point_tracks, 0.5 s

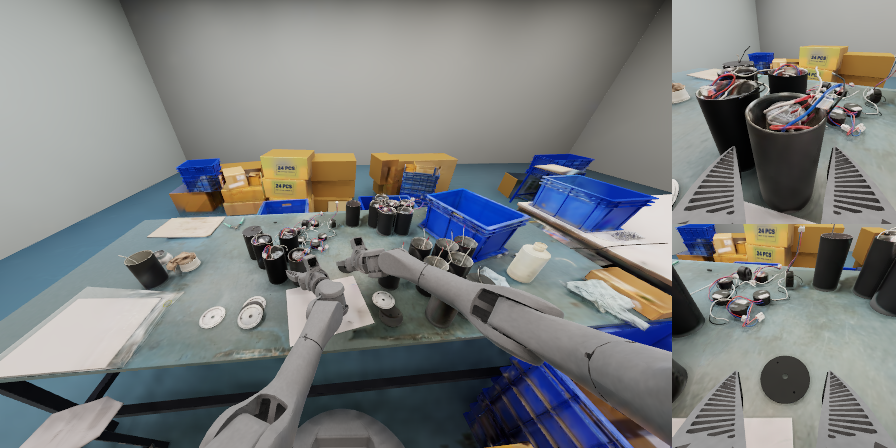R 63 177 925, -19 18 97, 97 -14 21, 111. L -154 193 861, -45 -7 89, 87 -27 42, 119. Base. Camera 733, -1 -84 -55
0: (356.4, 261.2, 0.809)
1: (335.9, 263.5, 0.912)
2: (362.0, 258.4, 0.939)
10: (310.3, 275.7, 0.754)
11: (315.7, 262.0, 0.890)
12: (286.2, 273.2, 0.832)
base: (0.000, 0.000, 0.000)

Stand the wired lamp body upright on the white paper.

0: (370.3, 268.3, 0.697)
1: (345.3, 265.8, 0.803)
2: (375.2, 260.9, 0.827)
10: (308.7, 272.5, 0.767)
11: (314.4, 259.4, 0.903)
12: (285.0, 270.3, 0.845)
